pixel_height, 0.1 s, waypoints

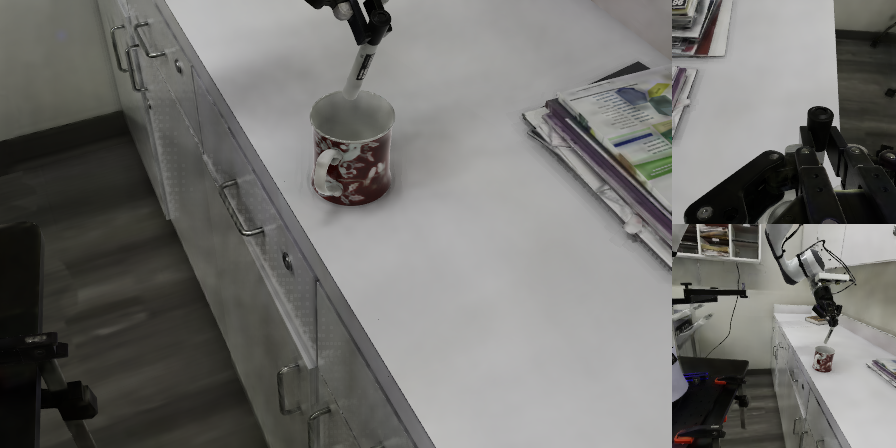R 31 399 657, 38 65 -66, -87 1 -50, 17. Camera 629, 0 70 71, 100 0 0

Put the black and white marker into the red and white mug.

R370026219499497502483
